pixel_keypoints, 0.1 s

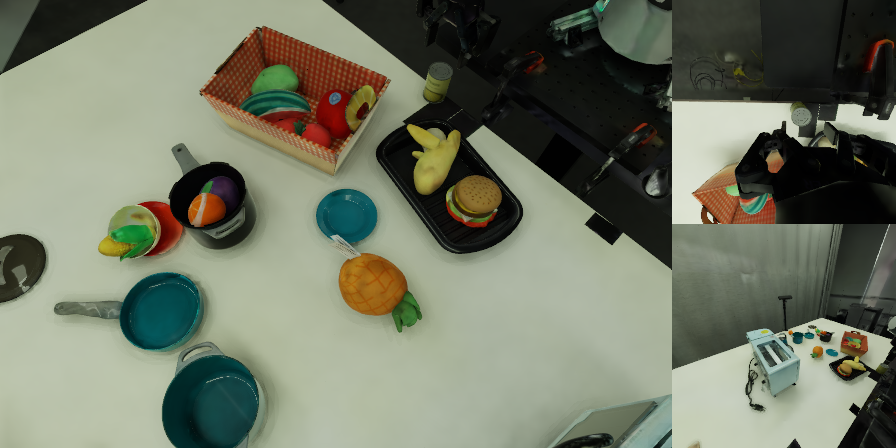R 185 -291 759, 0 46 89, 66 66 -34, 69. Camera 650, 0 -45 -89

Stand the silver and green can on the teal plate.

R623172537589245530624283534
